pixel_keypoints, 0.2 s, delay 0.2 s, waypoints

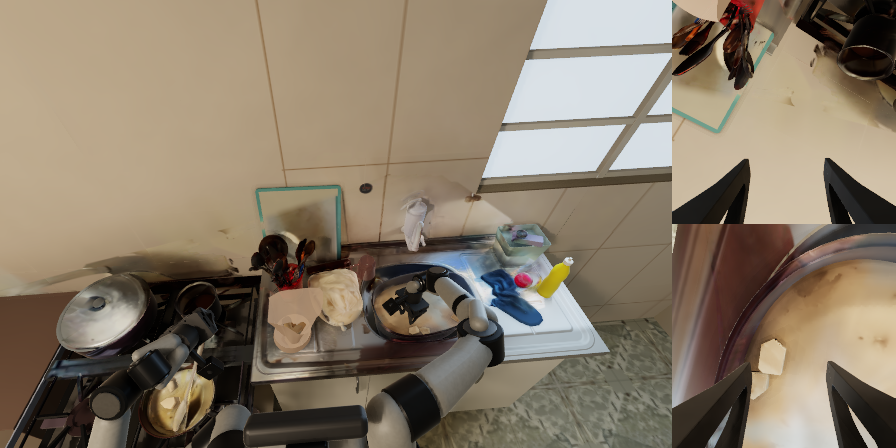R 246 320 1115, -6 84 53, -49 -49 72, 46. L -325 233 784, -3 -11 99, -82 57 4, 47. Camera 1221, -2 -71 -71

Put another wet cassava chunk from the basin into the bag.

R580602509580652502567629510 L345678500355655500379630500
